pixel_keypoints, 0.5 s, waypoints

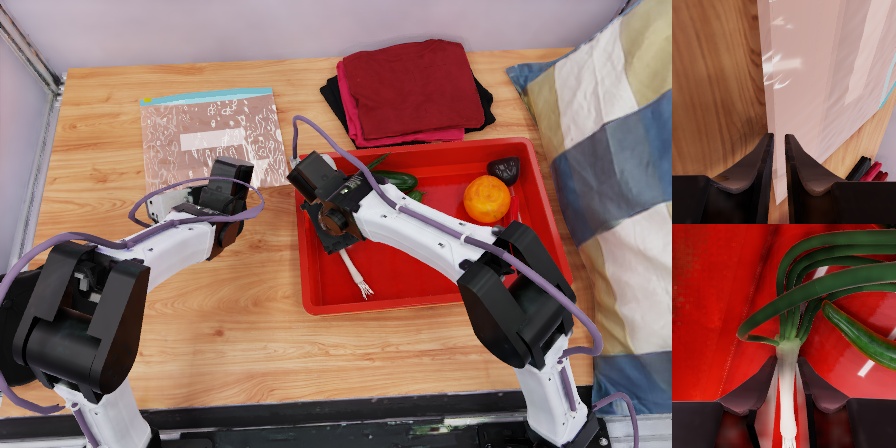R 3 31 912, -15 10 98, 89 -42 17, 12. L -197 -64 945, -33 -30 90, -7 -94 -34, 9. Camera 866, 0 -40 -92

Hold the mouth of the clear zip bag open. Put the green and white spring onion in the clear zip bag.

R515499435498515444509507442 L346482496355442501355458498
